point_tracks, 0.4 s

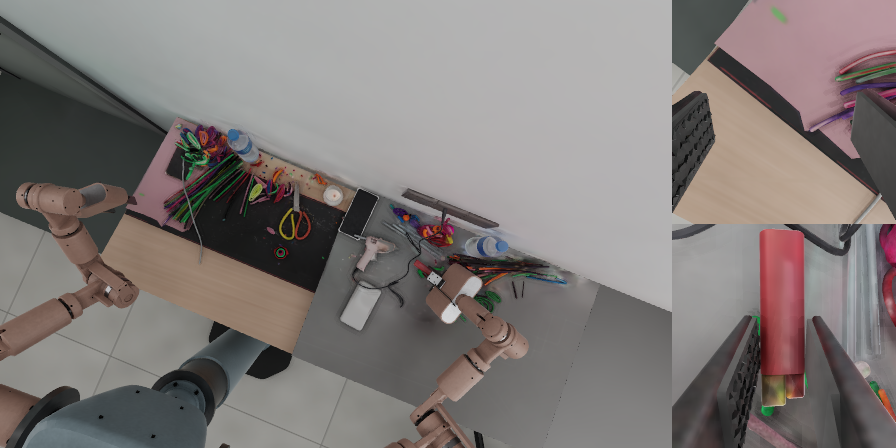R 295 153 1166, -23 -28 93, 58 -81 -10, 20. L -649 -59 1128, 3 1 100, 94 -35 -3, 63. Camera 1249, 0 -7 -100
0: (449.7, 289.9, 1.053)
1: (426.3, 278.0, 1.168)
2: (434.0, 267.9, 1.164)
10: (95.2, 202.1, 1.009)
11: (134.7, 199.8, 1.127)
12: (109.3, 209.4, 1.130)

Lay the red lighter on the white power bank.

0: (425.3, 299.8, 1.043)
1: (402.0, 293.3, 1.156)
2: (403.4, 282.0, 1.152)
10: (133.1, 208.8, 1.008)
11: (169.5, 204.2, 1.124)
12: (145.0, 210.7, 1.130)
